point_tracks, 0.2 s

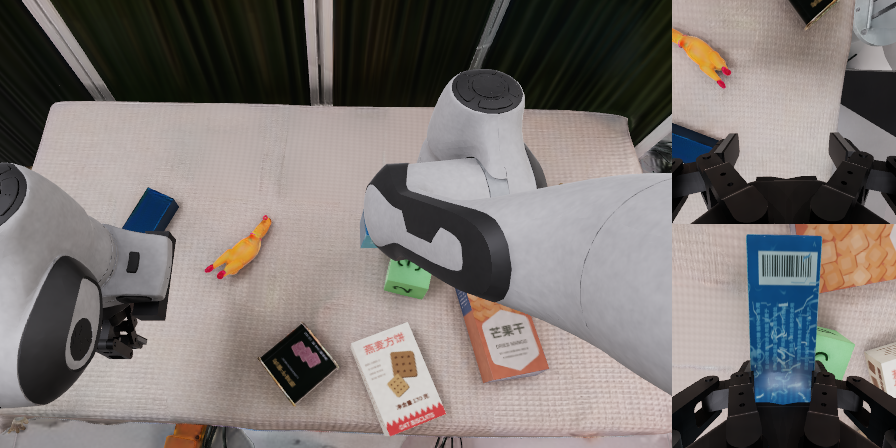R 142 5 787, -2 42 91, 1 91 -42, 40. L -254 110 651, 0 39 92, 0 92 -39, 79. Camera 847, 0 -39 -92
0: (441.6, 190.5, 0.678)
1: (423.7, 210.1, 0.800)
2: (426.9, 244.3, 0.775)
10: (102.8, 281.7, 0.541)
11: (136.6, 346.0, 0.632)
12: (148.0, 271.3, 0.671)

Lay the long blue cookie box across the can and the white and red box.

0: (417.1, 237.3, 0.639)
1: (405.1, 259.8, 0.754)
2: (405.3, 272.6, 0.746)
10: (102.8, 281.6, 0.541)
11: (136.7, 345.9, 0.632)
12: (148.1, 271.4, 0.671)
